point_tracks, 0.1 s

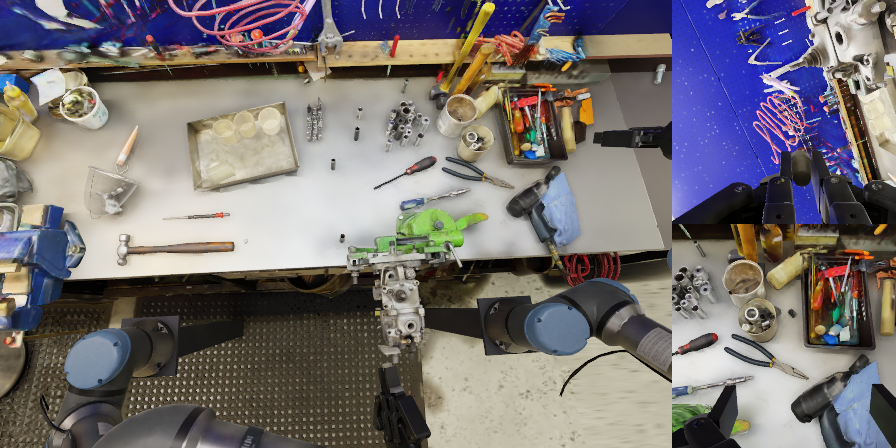R 553 -172 639, -7 -27 96, 100 -7 6, 88. L 86 248 535, -16 -92 35, -36 38 85, 15. Camera 985, 2 -25 -97
0: (684.1, 137.2, 0.524)
1: (590.8, 138.0, 0.636)
2: (642.7, 135.1, 0.642)
10: (405.5, 460.2, 0.493)
11: (383.2, 374.3, 0.550)
12: (393.7, 374.6, 0.520)

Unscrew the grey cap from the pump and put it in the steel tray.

10: (359.7, 470.0, 0.434)
11: (339.2, 374.1, 0.496)
12: (342.4, 372.7, 0.479)
